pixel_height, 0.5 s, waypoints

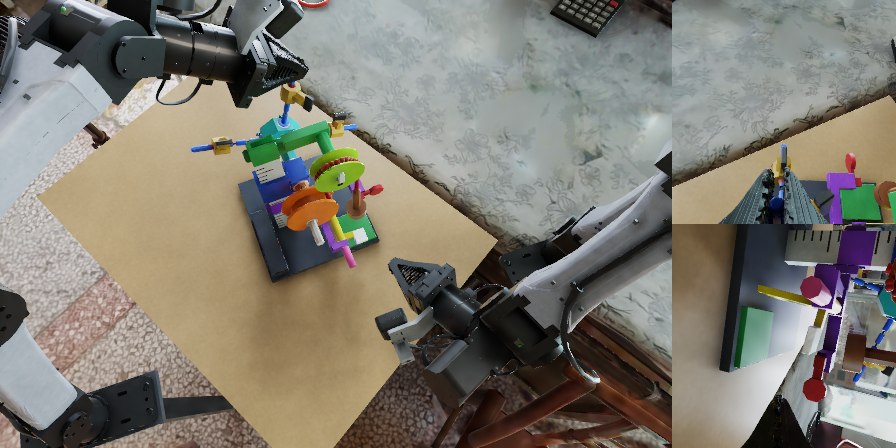R 80 623 177, -64 36 68, -25 -93 26, 0. L -59 425 383, 76 57 30, 38 -3 -92, 8. Camera 709, -2 93 37, 100 2 0

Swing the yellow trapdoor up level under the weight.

R397266086500500500500 L307070274500498502497
